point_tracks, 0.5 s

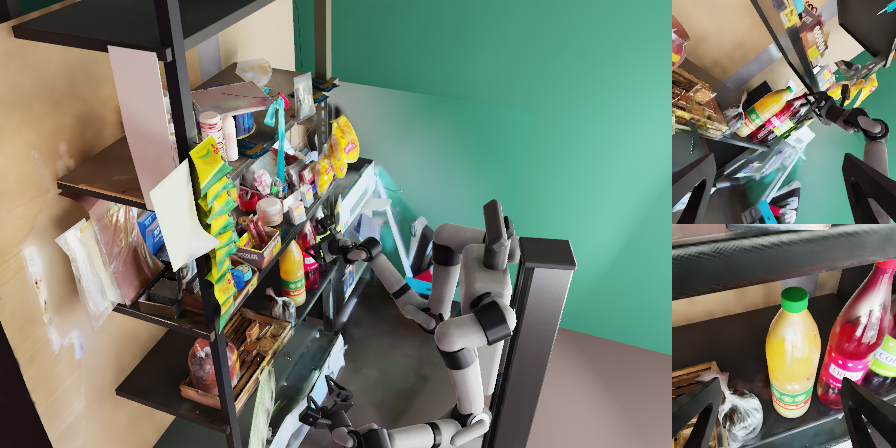R -70 72 2134, -71 -2 70, 64 -43 64, 76. L -44 438 1699, -43 -63 64, 58 -74 -35, 81. Base. Camera 1197, 0 -83 -56
0: (340.9, 247.4, 2.049)
1: (305.5, 252.2, 2.103)
2: (324.6, 239.3, 2.164)
10: (339.2, 426.6, 1.622)
11: (330.5, 376.3, 1.682)
12: (309.0, 401.0, 1.717)
base: (0.000, 0.000, 0.000)

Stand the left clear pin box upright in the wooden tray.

0: (340.9, 238.7, 2.029)
1: (305.2, 243.7, 2.084)
2: (324.5, 231.0, 2.144)
10: (339.3, 417.7, 1.603)
11: (330.3, 367.2, 1.662)
12: (308.8, 392.2, 1.697)
base: (0.000, 0.000, -0.001)
